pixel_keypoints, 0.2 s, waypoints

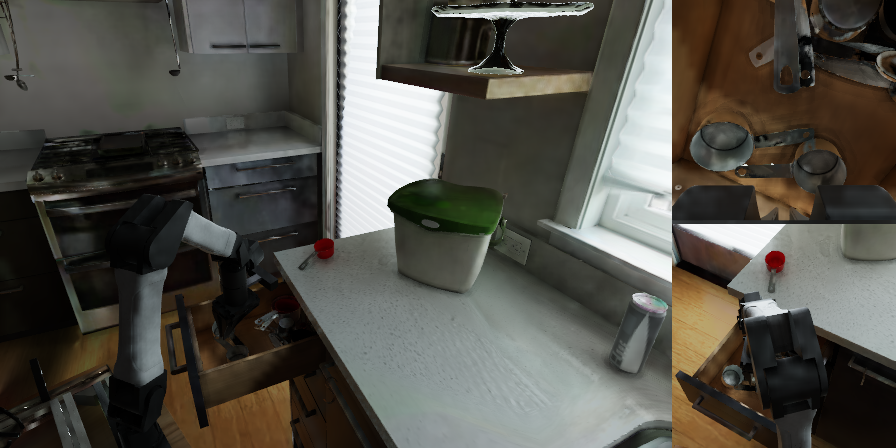R -280 274 976, -7 85 53, 75 39 -53, 9. Camera 603, 1 -90 -44

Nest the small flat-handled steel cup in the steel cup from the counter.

R393619487390668486403678488
